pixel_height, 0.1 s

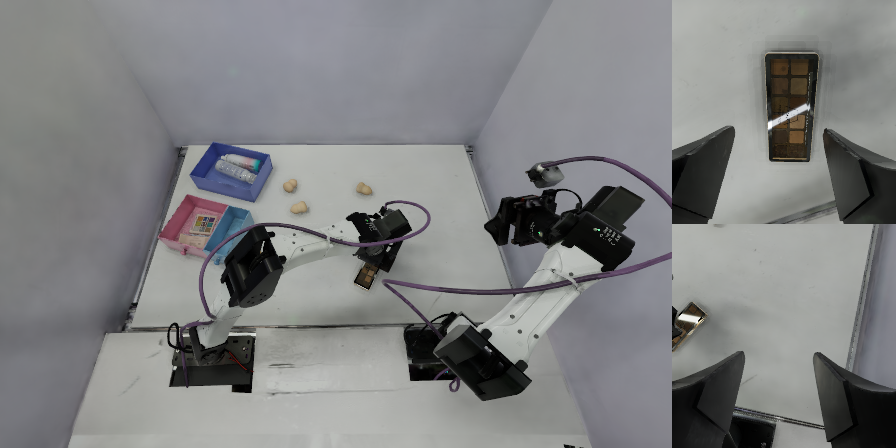R 383 556 346, -18 57 80, 97 -1 22, 61. L 113 788 363, 20 90 39, 88 1 -47, 78. Camera 855, 1 86 52, 100 -2 0

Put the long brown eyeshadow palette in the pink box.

R502222300500500500501 L372262057497505499501
